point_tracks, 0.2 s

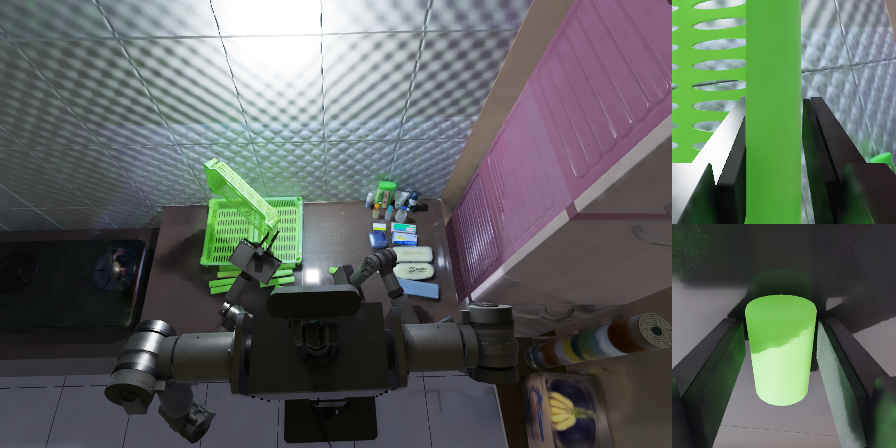R 1 293 1429, -39 55 74, 33 83 -44, 28. L -205 28 1227, 54 -84 -2, 84 54 1, 15. Camera 1419, 0 -46 -89
0: (349.3, 287.2, 1.340)
1: (334.3, 294.6, 1.439)
2: (338.4, 306.1, 1.418)
10: (254.5, 263.1, 1.229)
11: (278.3, 235.3, 1.227)
12: (269.3, 229.7, 1.227)

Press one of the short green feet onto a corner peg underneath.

0: (349.3, 287.2, 1.340)
1: (334.5, 295.4, 1.438)
2: (338.2, 305.4, 1.420)
10: (254.5, 263.1, 1.229)
11: (276.4, 234.1, 1.227)
12: (271.3, 230.9, 1.227)
